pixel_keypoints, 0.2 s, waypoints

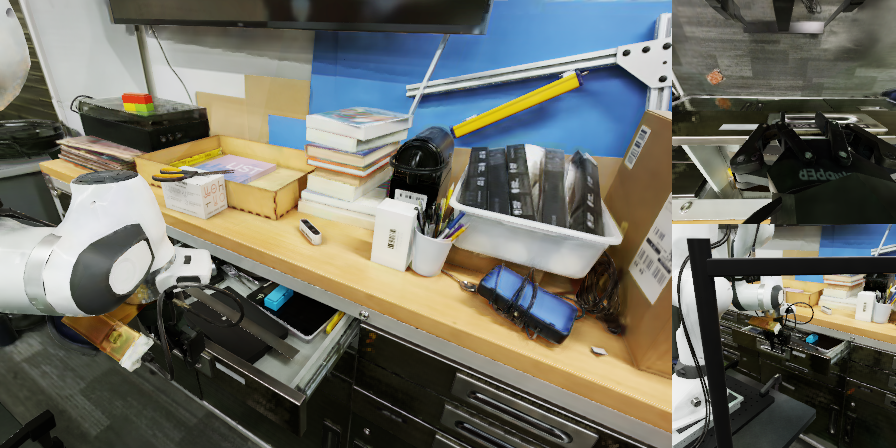R -275 231 587, 1 84 54, -87 -26 42, 53. Camera 732, 5 -88 -47

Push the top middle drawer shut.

R357594588388668596364646588
